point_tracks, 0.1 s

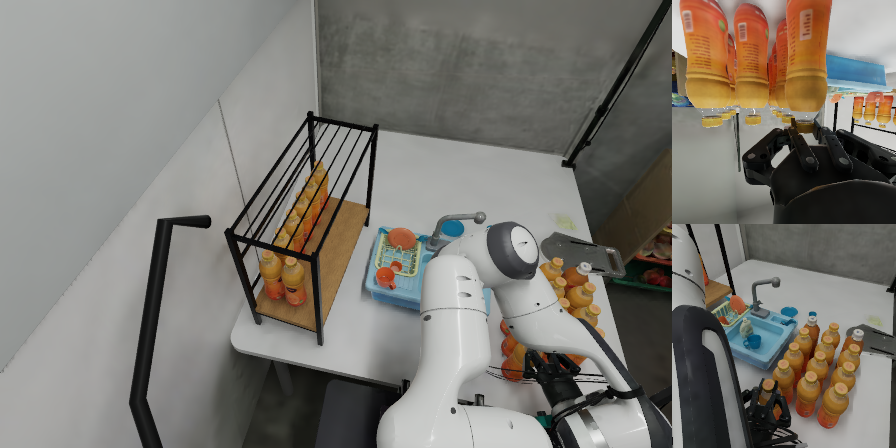R 518 311 988, -4 -59 81, -100 4 -2, 32. Camera 1152, 0 -65 -76
0: (559.6, 387.5, 0.892)
1: (545.9, 343.8, 0.989)
2: (526.0, 344.6, 0.988)

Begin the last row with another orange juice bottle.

0: (561.6, 392.0, 0.889)
1: (541.5, 348.0, 0.986)
2: (533.9, 348.2, 0.985)
